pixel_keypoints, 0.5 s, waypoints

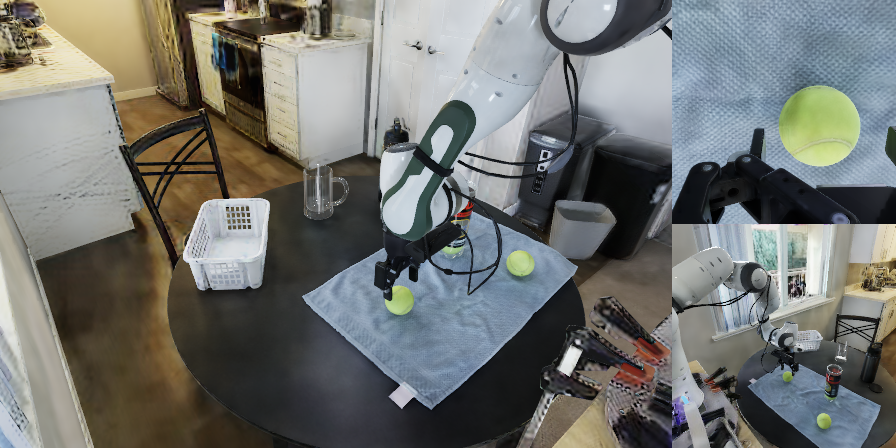R 149 152 1000, 7 87 49, -72 38 -58, 88. Camera 744, 1 -84 -55

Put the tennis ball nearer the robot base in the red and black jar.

R563553522576600521548633522
